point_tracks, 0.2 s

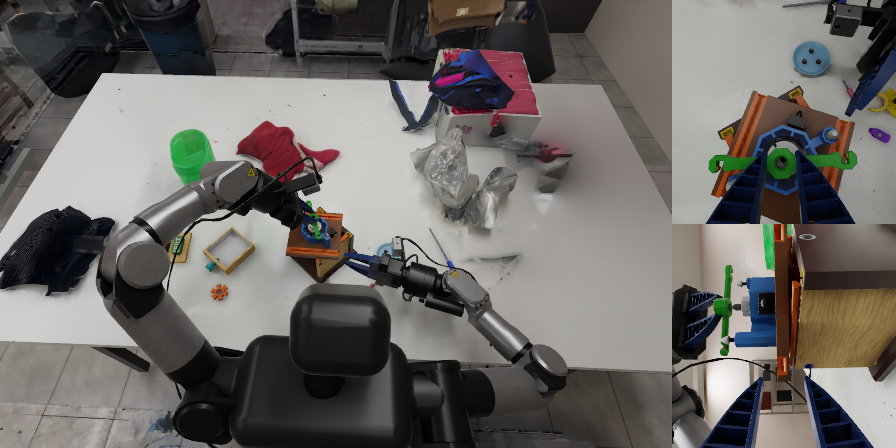R 34 100 1036, -94 -28 19, 0 55 83, 35. L -65 -20 1007, 59 30 75, 27 81 -53, 24. Camera 1051, 0 -55 -83
0: (390.5, 273.7, 1.013)
1: (348.5, 255.4, 1.013)
2: (348.0, 264.9, 1.059)
10: (280.3, 201.4, 0.917)
11: (313.6, 223.2, 0.996)
12: (309.8, 210.2, 1.018)

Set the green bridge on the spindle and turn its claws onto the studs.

0: (390.5, 273.7, 1.013)
1: (348.5, 255.5, 1.013)
2: (348.1, 265.0, 1.059)
10: (280.5, 202.5, 0.921)
11: (312.7, 220.6, 1.006)
12: (310.9, 214.7, 1.016)
